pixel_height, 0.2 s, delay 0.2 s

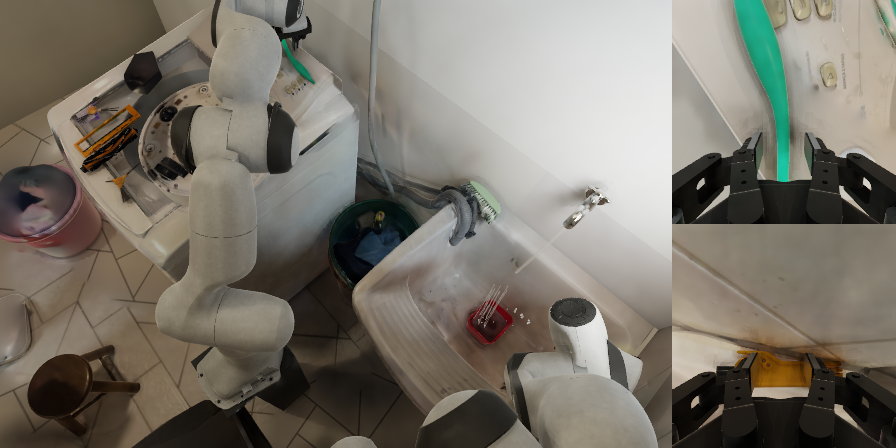R 551 960 82, 46 82 -34, -59 0 -80, 42. L -143 808 993, -9 97 22, -94 -1 -34, 38. Camera 1300, 0 89 46, 100 0 0

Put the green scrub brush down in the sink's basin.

R594397340500500500500 L287047483501498499501
